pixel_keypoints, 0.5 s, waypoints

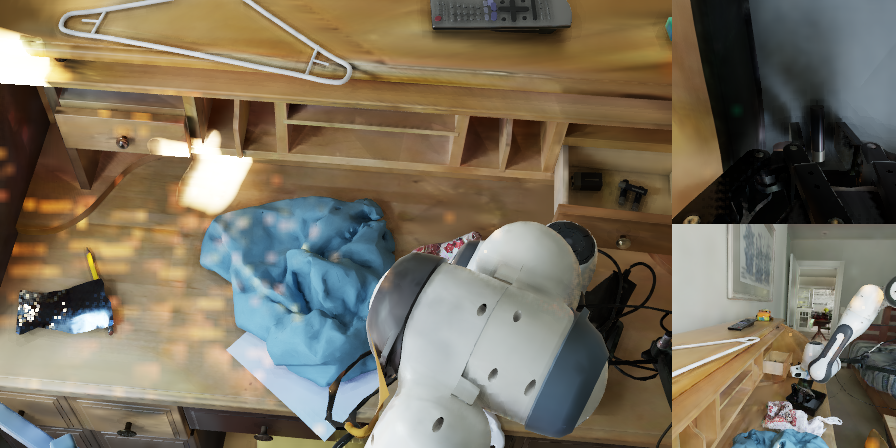R 316 170 1491, 9 42 90, -51 80 -32, 26. Camera 1352, 0 -56 -83

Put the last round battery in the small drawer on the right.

R707621501702652498696668504
